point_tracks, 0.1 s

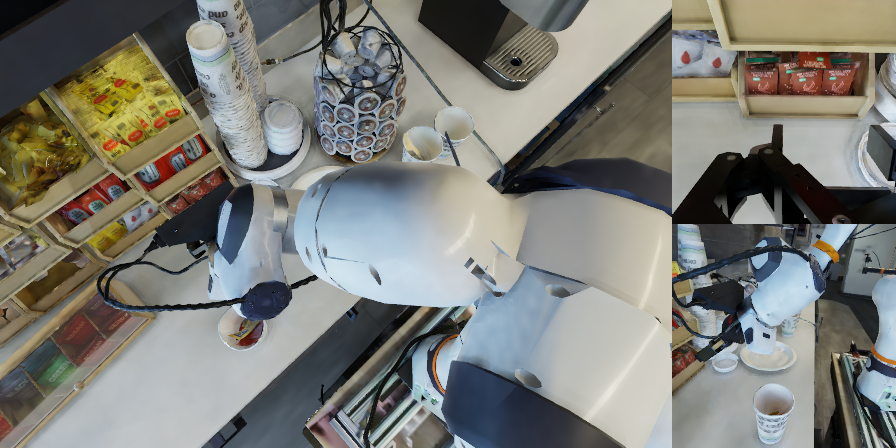R -244 -20 792, -45 -35 82, 79 -59 18, 64. Camera 882, 0 -31 -95
0: (227.9, 236.9, 0.694)
1: (196.3, 226.6, 0.785)
2: (231.9, 202.1, 0.800)

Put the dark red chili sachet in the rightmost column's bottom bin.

done
